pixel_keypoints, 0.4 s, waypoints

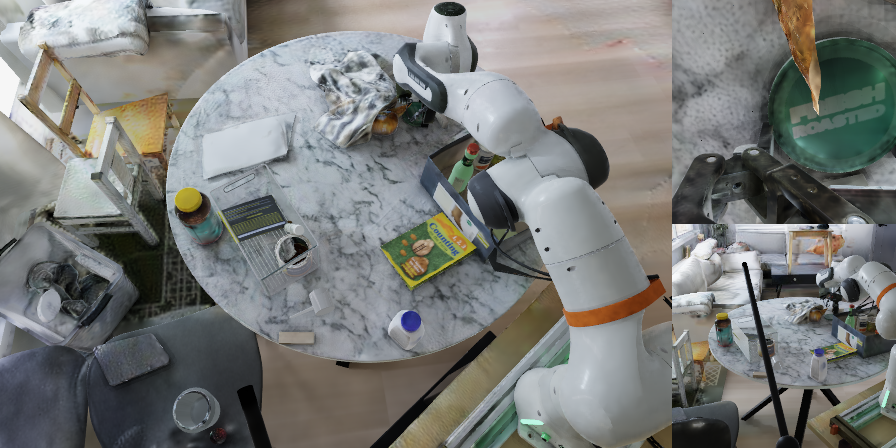R 253 -318 1249, 0 45 89, 1 -89 45, 82. Camera 971, 0 -45 -89

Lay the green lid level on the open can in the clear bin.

R595291496588349503586324489
